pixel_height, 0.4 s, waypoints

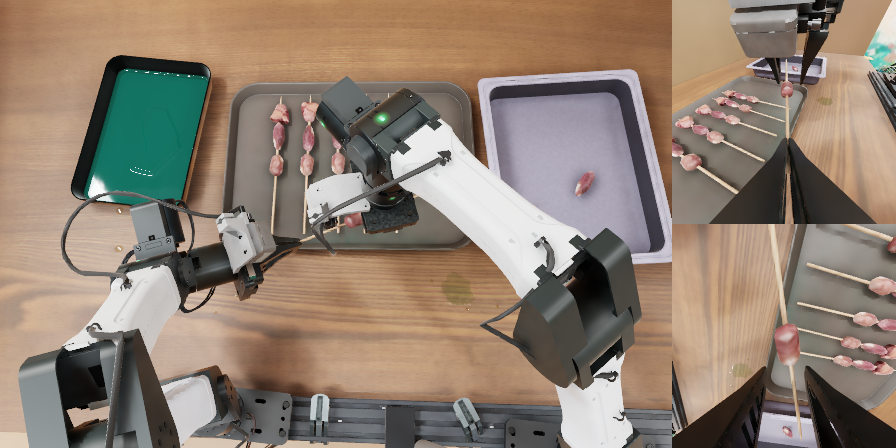R 30 762 255, -3 100 -4, -23 3 97, 39. L -95 777 214, 89 32 33, 36 -2 -93, 3. Camera 880, -4 95 30, 100 4 0

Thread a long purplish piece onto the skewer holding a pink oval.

R463190131502604499501 L291245103500500501497
